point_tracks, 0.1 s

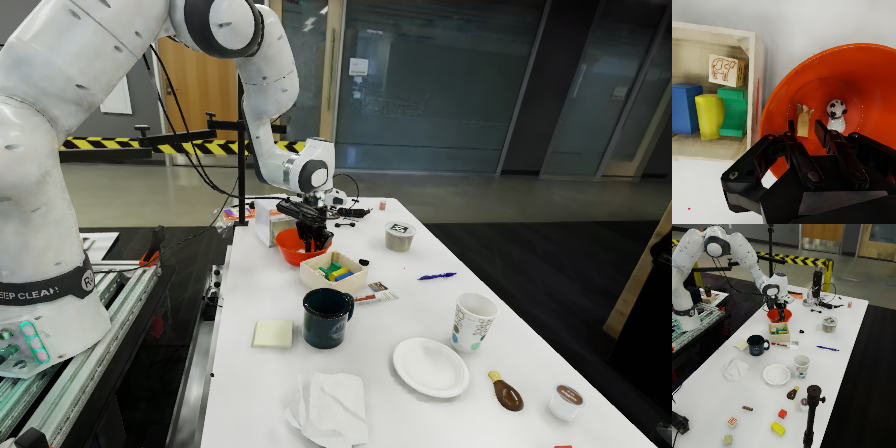R -73 88 1015, -9 91 40, -77 -32 55, 30. Camera 531, 9 -91 -40
0: (314.8, 216.9, 0.966)
1: (318.3, 255.5, 1.001)
2: (306.6, 249.6, 1.028)

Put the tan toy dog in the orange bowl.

0: (313.7, 209.7, 0.968)
1: (316.8, 248.7, 1.001)
2: (306.0, 242.6, 1.032)
